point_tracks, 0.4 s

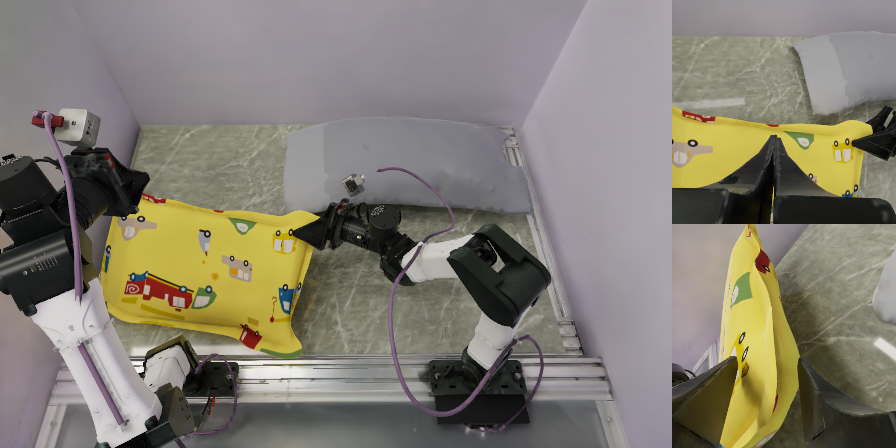R -69 10 922, -91 -34 25, 33 -18 93, 49. L -310 -77 666, 22 -65 73, 97 7 -22, 0. Camera 965, 1 -51 -86
0: (354.6, 247.8, 0.891)
1: (297.8, 231.8, 0.889)
2: (310.4, 225.7, 0.954)
10: (91.8, 224.7, 0.579)
11: (145.8, 175.9, 0.664)
12: (134.9, 175.3, 0.669)

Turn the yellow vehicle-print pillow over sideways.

0: (359.7, 241.8, 0.855)
1: (302.9, 224.3, 0.856)
2: (307.6, 217.1, 0.877)
10: (91.7, 224.7, 0.578)
11: (145.8, 175.9, 0.664)
12: (134.8, 175.3, 0.668)
